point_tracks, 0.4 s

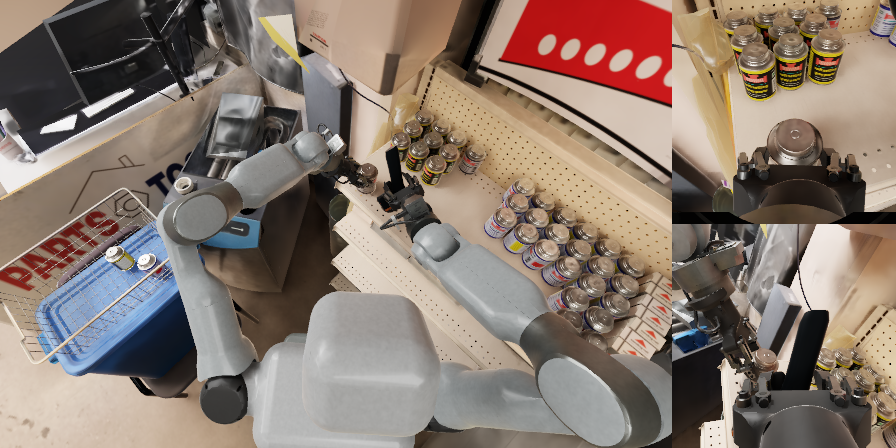R 163 -125 935, -16 -56 81, 85 -50 -18, 53. L 102 -154 1086, 62 9 78, 44 79 -43, 65. Camera 945, 0 -47 -89
0: (408.8, 200.9, 0.838)
1: (382.8, 186.1, 0.942)
2: (405.8, 172.3, 0.928)
10: (345.5, 168.6, 0.992)
11: (373.8, 186.2, 1.068)
12: (361.2, 167.2, 1.104)

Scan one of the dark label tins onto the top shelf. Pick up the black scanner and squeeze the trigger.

0: (408.8, 200.8, 0.837)
1: (389.1, 182.2, 0.938)
2: (399.3, 176.1, 0.932)
10: (345.2, 169.2, 0.995)
11: (374.8, 189.8, 1.067)
12: (358.7, 165.4, 1.113)
